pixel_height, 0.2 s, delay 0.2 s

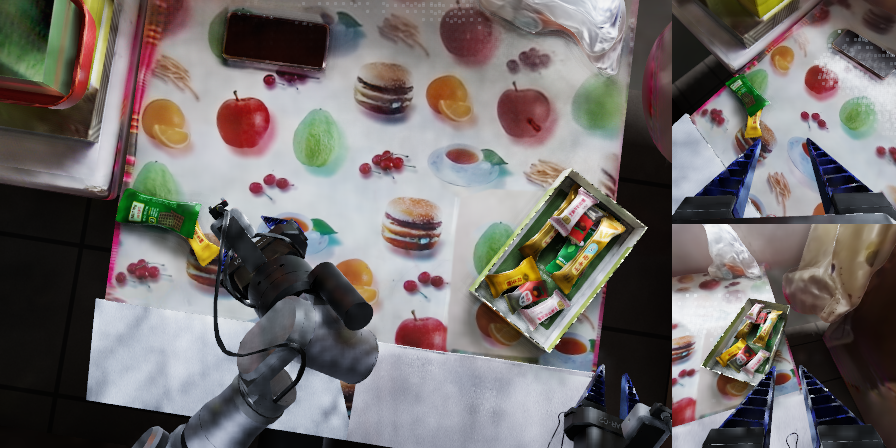R 382 940 -169, 29 59 76, 94 0 -35, 33. L -130 970 28, -42 78 47, 79 5 61, 63. Camera 1084, 0 100 4, 100 0 0

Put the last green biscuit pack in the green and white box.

R614375144500500500501 L222228104499479497501
